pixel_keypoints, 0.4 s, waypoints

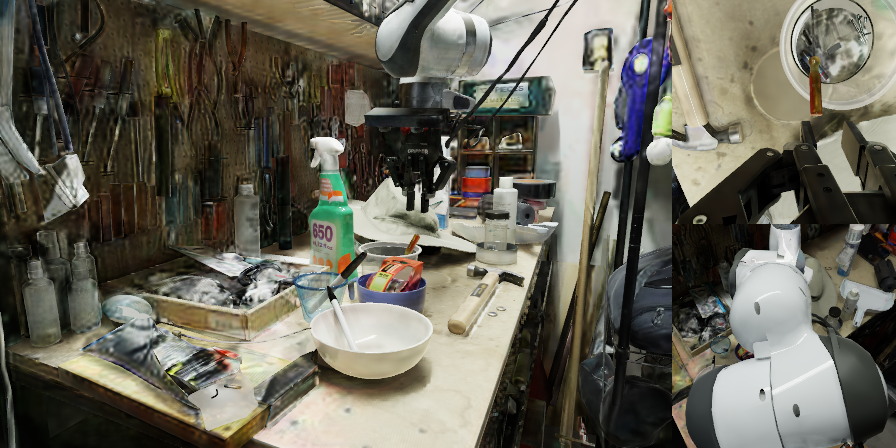R 152 -35 861, -1 98 21, -78 -14 61, 27. Camera 266, -2 -98 -19

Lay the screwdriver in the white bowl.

R582423512588520514569515509
